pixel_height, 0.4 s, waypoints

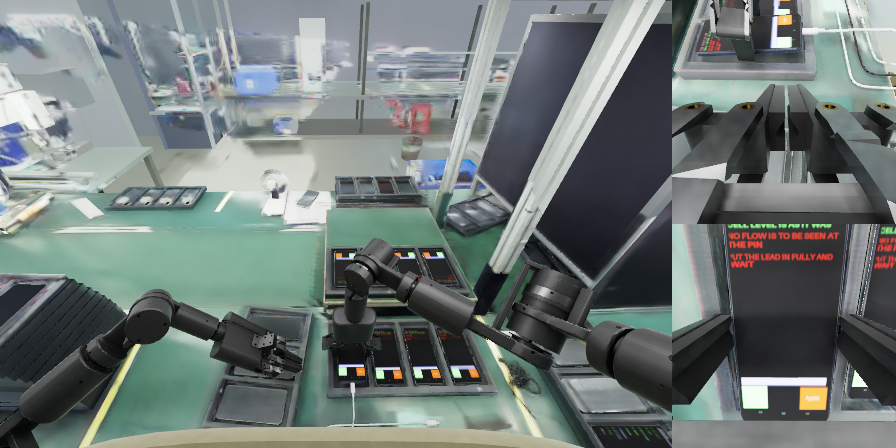R 42 726 373, 0 100 9, 100 0 1, 74. L -98 667 315, 70 71 2, 3 0 -100, 2. Base. Camera 753, 0 61 80, 100 0 0

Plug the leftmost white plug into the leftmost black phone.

R351354023500500500488 L295364086500500500502 B500500500
